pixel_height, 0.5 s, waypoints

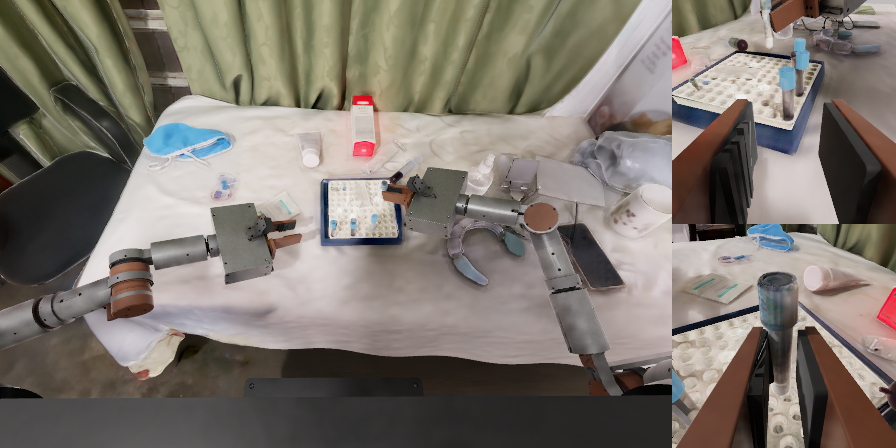R 123 557 431, -85 31 43, 45 -1 89, 11. L -86 559 332, 89 27 36, 37 2 -93, 26. Base. Head 0 58. Camera 646, 1 85 53, 100 -1 0

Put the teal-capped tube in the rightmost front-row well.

R403224073499500501489 L292232087500500500499 B500500498
